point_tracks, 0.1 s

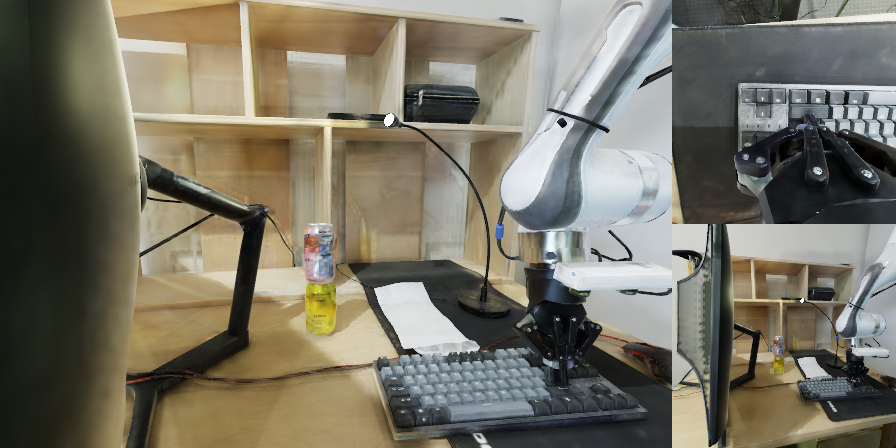R 336 230 426, 1 100 -6, -100 0 -7, 0. Camera 339, 0 -99 -16
0: (554.7, 295.9, 0.434)
1: (565.4, 376.6, 0.427)
2: (552.8, 377.1, 0.426)

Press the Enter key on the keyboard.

0: (559.2, 275.7, 0.426)
1: (582.3, 356.2, 0.423)
2: (544.8, 358.4, 0.418)
